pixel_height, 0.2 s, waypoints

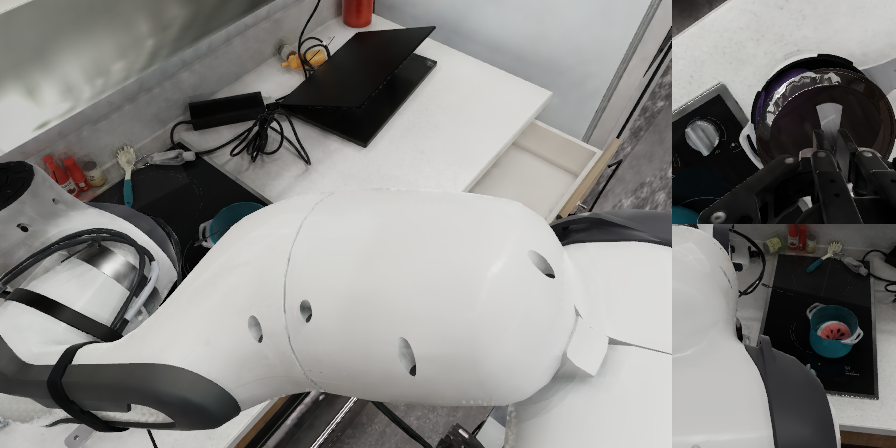R -277 640 258, -1 100 -1, -95 -1 -33, 12. Camera 767, 0 80 60, 100 0 0

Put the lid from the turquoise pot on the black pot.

R134358131500501499488
